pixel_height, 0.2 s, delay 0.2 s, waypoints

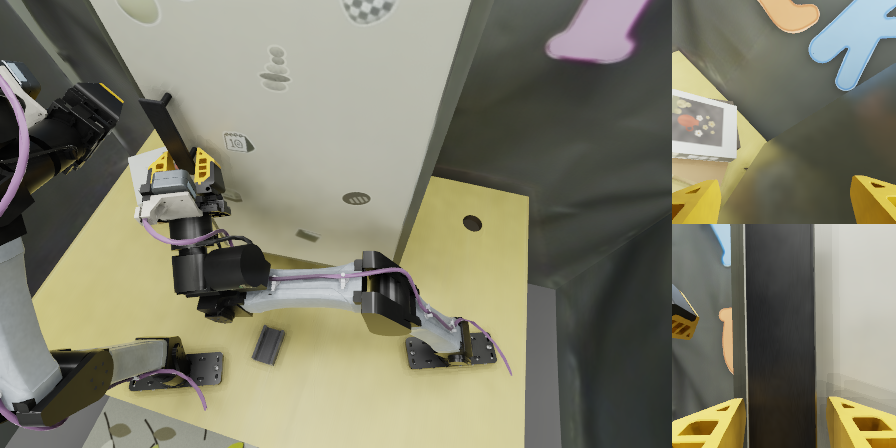R -219 406 347, -13 -42 90, 99 0 14, 37. L -351 381 407, 4 38 92, 75 -62 22, 63. Camera 889, 0 86 50, 100 0 0

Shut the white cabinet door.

R185154483500502498539 L098115508500500501499
